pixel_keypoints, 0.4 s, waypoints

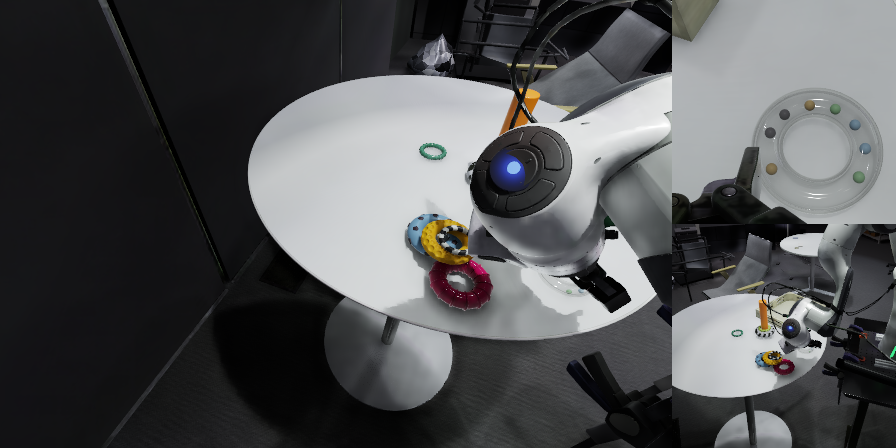R 349 64 476, 65 30 70, 38 68 -63, 88. Camera 439, 1 -69 -72

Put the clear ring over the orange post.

R714537524698526521760606527
